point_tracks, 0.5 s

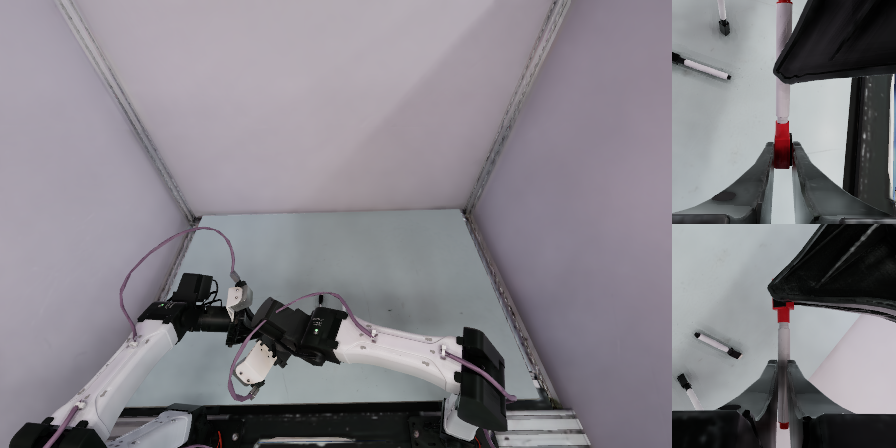R -135 242 684, -54 31 78, -64 -75 -15, 8. L -180 264 706, 93 17 33, 18 59 -79, 12. Camera 864, -3 -67 -74
0: (302.1, 322.8, 0.590)
1: (283.6, 328.5, 0.686)
2: (275.9, 320.5, 0.682)
10: (211.9, 327.9, 0.667)
11: (263.6, 335.8, 0.694)
12: (263.9, 324.6, 0.719)

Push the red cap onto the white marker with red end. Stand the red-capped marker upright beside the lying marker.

0: (299.3, 325.0, 0.592)
1: (278.7, 331.5, 0.684)
2: (273.1, 325.7, 0.681)
10: (212.9, 323.9, 0.659)
11: (265.3, 329.1, 0.690)
12: (265.5, 321.8, 0.705)
